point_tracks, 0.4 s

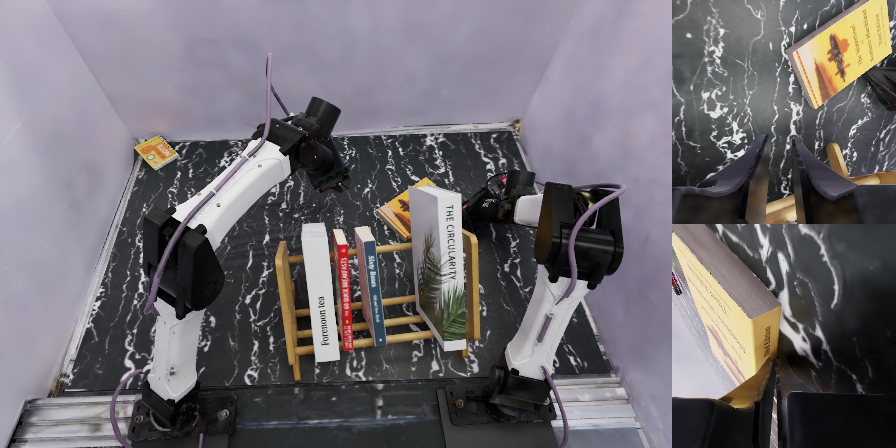R 281 -22 996, -53 -11 84, 45 81 39, 0. L 13 -86 843, 33 5 94, 86 -42 -28, 15. Camera 830, -2 -56 -83
0: (485.9, 220.3, 0.895)
1: (444.6, 212.2, 0.992)
2: (447.2, 218.6, 1.000)
10: (322.3, 175.0, 0.729)
11: (349.3, 180.5, 0.838)
12: (335.1, 187.9, 0.847)

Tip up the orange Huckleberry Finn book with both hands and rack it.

0: (473.7, 206.1, 0.934)
1: (429.9, 202.5, 1.019)
2: (432.7, 208.2, 1.028)
10: (322.5, 166.3, 0.808)
11: (355.0, 173.4, 0.904)
12: (347.4, 179.6, 0.914)
